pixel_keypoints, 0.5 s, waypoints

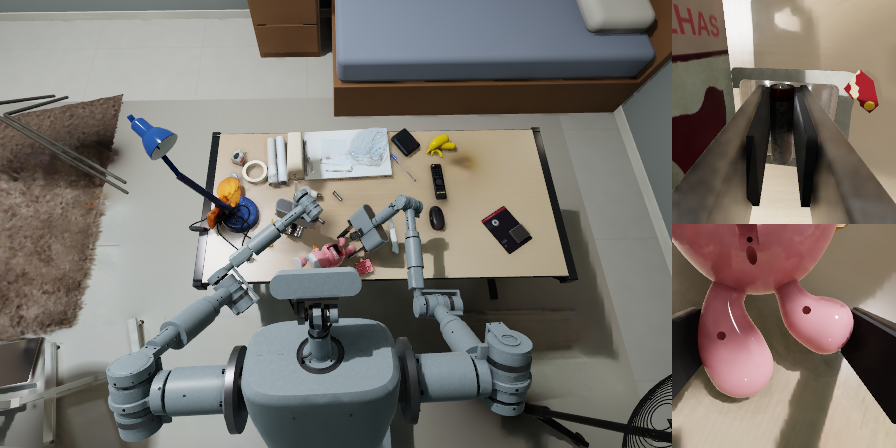R 41 85 1450, -59 52 62, -46 -84 27, 81. L -162 6 1473, -16 31 94, 94 34 5, 13. Camera 1402, 0 -37 -93

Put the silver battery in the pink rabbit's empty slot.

R530509500516547501505518499 L466489424468502433462500433
